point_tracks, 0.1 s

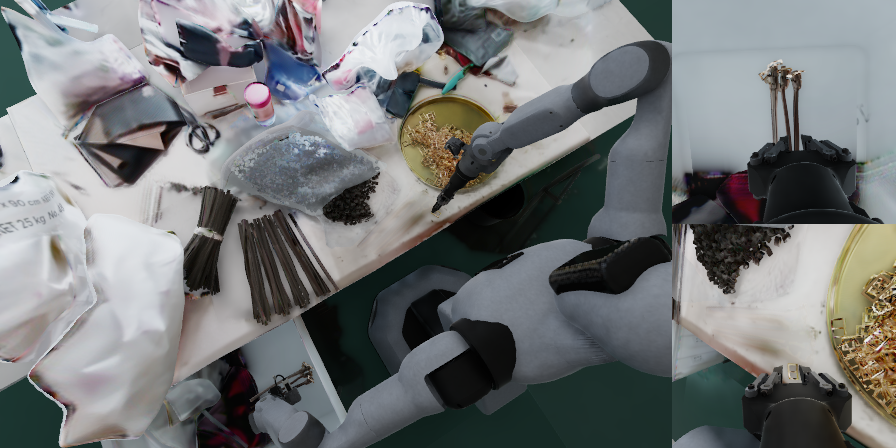R 317 -50 1242, -29 56 78, 56 -56 61, 28. L -195 622 1425, 0 23 97, 47 86 -20, 21. Camera 1218, 0 -23 -97
0: (455.5, 184.1, 1.149)
1: (432.5, 212.2, 1.227)
2: (438.5, 204.2, 1.256)
10: (278.1, 401.2, 1.308)
11: (285.2, 399.6, 1.421)
12: (280.2, 388.9, 1.429)

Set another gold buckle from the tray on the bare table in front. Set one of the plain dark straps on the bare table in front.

0: (460.7, 176.4, 1.124)
1: (436.9, 205.5, 1.203)
2: (443.0, 197.5, 1.232)
10: (276.2, 404.6, 1.246)
11: (284.0, 402.8, 1.359)
12: (278.7, 391.4, 1.367)
